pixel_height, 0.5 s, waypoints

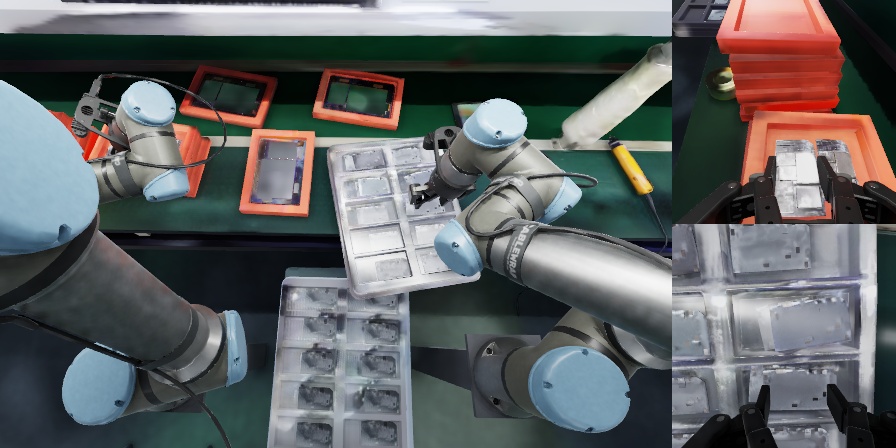R 220 696 305, -4 100 4, 99 3 13, 58. L -521 655 421, -69 70 17, 15 -9 99, 43. Camera 751, 0 94 34, 100 0 0

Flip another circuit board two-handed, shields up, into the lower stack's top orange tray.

R430203056500500500522 L117152093498500508489
